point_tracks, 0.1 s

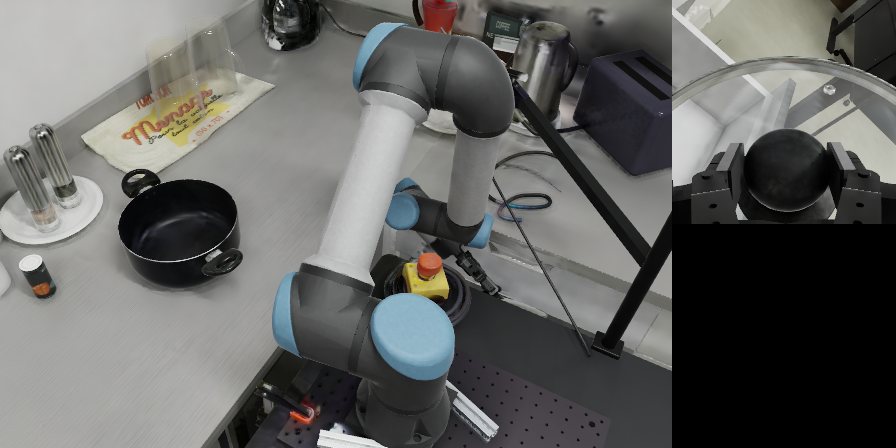R 341 137 1349, 67 73 -11, -18 2 -98, 43. Camera 981, 0 -71 -71
0: (451.8, 245.6, 1.363)
1: (488.3, 283.8, 1.380)
2: (490.1, 287.1, 1.318)

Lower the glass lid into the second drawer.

0: (454.9, 275.5, 1.399)
1: (493.9, 312.6, 1.383)
2: (494.0, 313.2, 1.361)
